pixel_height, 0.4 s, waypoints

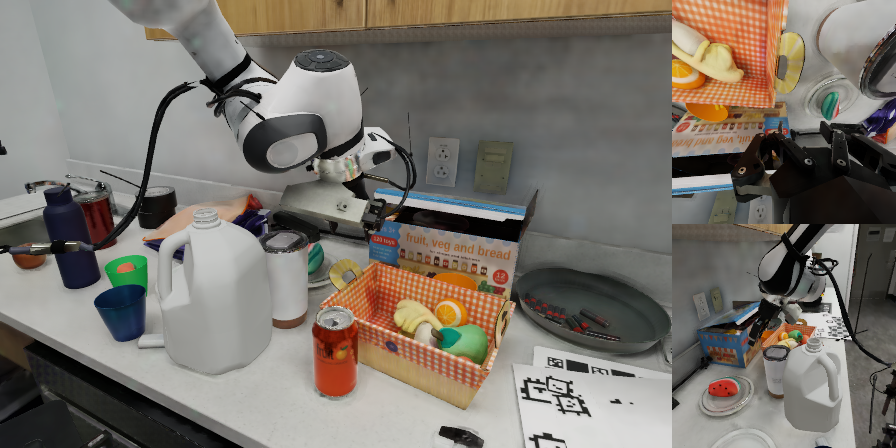R 26 296 687, 13 88 46, -90 -9 42, 68. Camera 448, 0 38 93, 100 1 0

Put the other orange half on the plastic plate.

R423264135484519527499
